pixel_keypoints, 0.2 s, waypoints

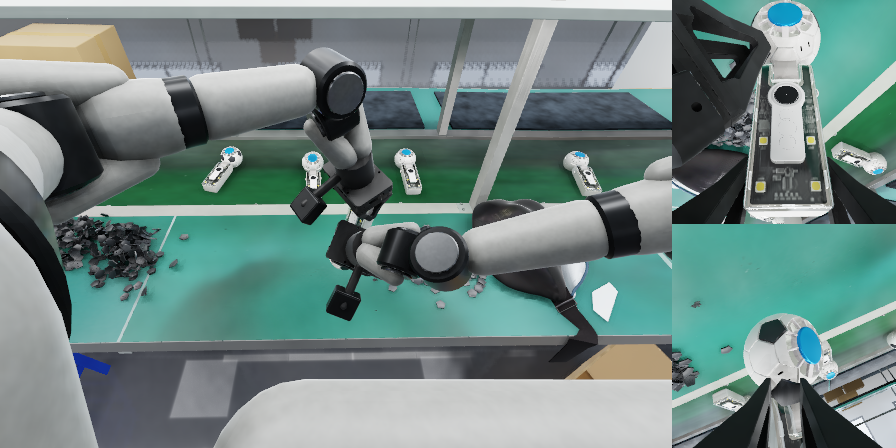R 26 53 610, -19 14 97, -91 -39 -12, 17. L 48 -30 579, 19 50 85, -54 -67 52, 45. Base. Camera 615, 1 -70 -72

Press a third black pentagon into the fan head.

R531539508519549505508541508 L517405495524467476530478516 B500500500
